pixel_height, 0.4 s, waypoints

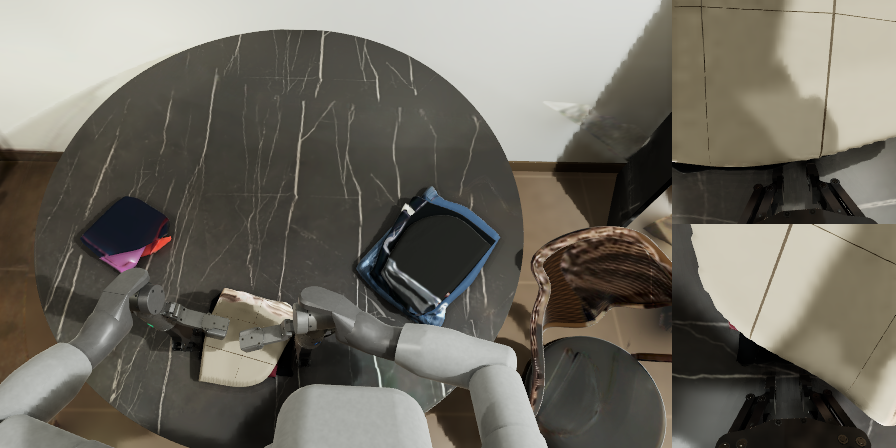R -63 1227 315, -16 99 -2, -16 0 99, 23. L -302 1225 347, 23 97 -4, -16 -1 -99, 22. Camera 1240, 2 88 47, 100 -2 0

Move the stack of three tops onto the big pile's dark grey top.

R299354013500500500501 L196338026500501499501
